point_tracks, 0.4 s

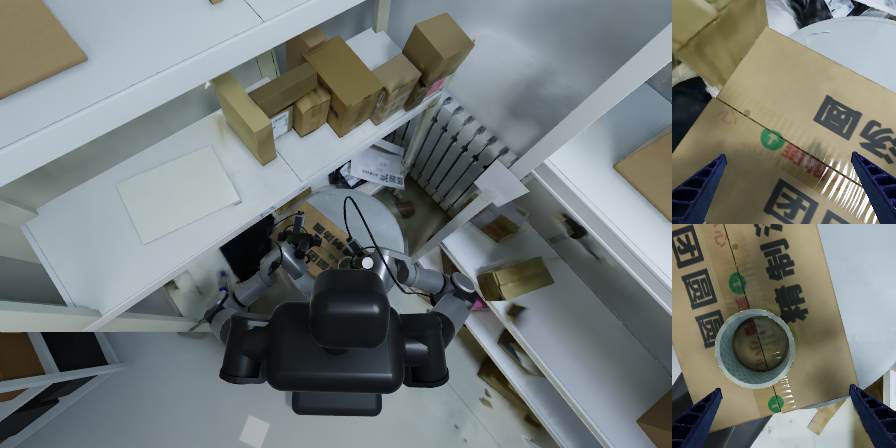R 93 158 1210, -20 5 98, 82 -54 19, 102. L -136 37 1295, 7 -33 94, 99 14 -2, 103. Camera 1475, 0 -32 -95
0: (369.4, 267.4, 1.093)
1: (347.1, 273.8, 1.199)
2: (372.6, 256.0, 1.222)
10: (297.7, 244.3, 1.182)
11: (317.9, 235.1, 1.293)
12: (288.4, 230.7, 1.296)

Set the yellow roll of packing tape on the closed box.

done
